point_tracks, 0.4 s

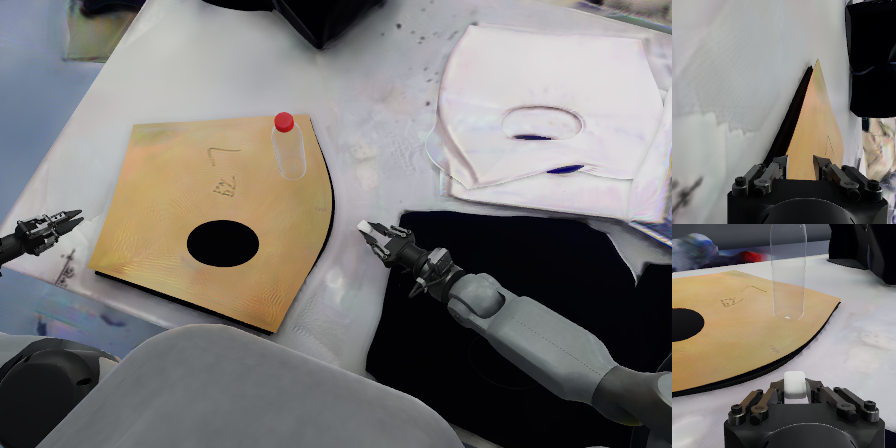R 69 10 1028, -64 -42 64, 69 -68 24, 25. L -578 -16 1005, 65 -47 60, 30 -57 -77, 30. Camera 1021, 0 -33 -94
0: (404.7, 252.9, 0.951)
1: (359.3, 235.4, 1.023)
2: (372.6, 221.8, 1.034)
10: (19.7, 243.0, 0.934)
11: (75.7, 210.1, 0.986)
12: (78.9, 223.0, 1.024)

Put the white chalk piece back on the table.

0: (410.8, 258.8, 0.986)
1: (363.1, 245.3, 1.056)
2: (383.0, 225.0, 1.073)
10: (19.9, 243.4, 0.934)
11: (75.8, 210.5, 0.987)
12: (79.1, 223.4, 1.025)
